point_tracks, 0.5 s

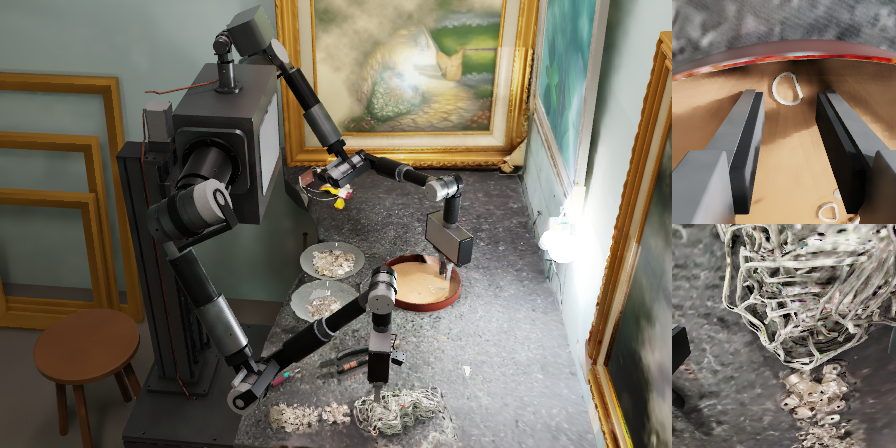R 94 349 1621, -1 83 56, -10 56 -82, 82. L 304 138 2051, 0 83 56, 48 49 -73, 21. Camera 1287, 0 -83 -56
0: (380.5, 341.9, 1.553)
1: (379.6, 365.3, 1.663)
2: (377.0, 399.3, 1.579)
10: (448.6, 238.0, 1.984)
11: (449.0, 277.1, 2.036)
12: (440.5, 269.3, 2.066)

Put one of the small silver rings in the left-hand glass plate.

0: (380.4, 341.9, 1.553)
1: (379.4, 365.3, 1.663)
2: (376.9, 399.2, 1.579)
10: (449.0, 238.5, 1.987)
11: (449.8, 277.3, 2.040)
12: (441.2, 269.5, 2.069)
